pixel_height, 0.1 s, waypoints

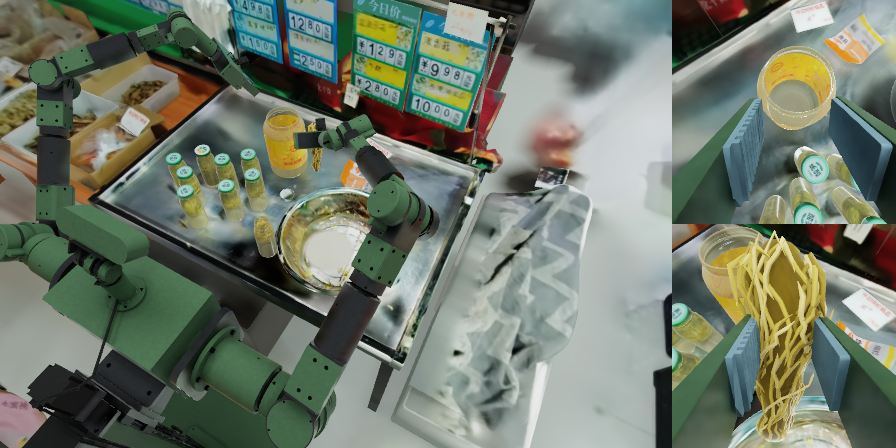R -54 793 889, -18 64 74, 98 7 18, 29. L -260 737 1055, 47 85 24, 46 0 -89, 40. Camera 1109, 0 81 59, 100 0 0

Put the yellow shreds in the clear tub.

R307119349522491502487 L252088371500500500499
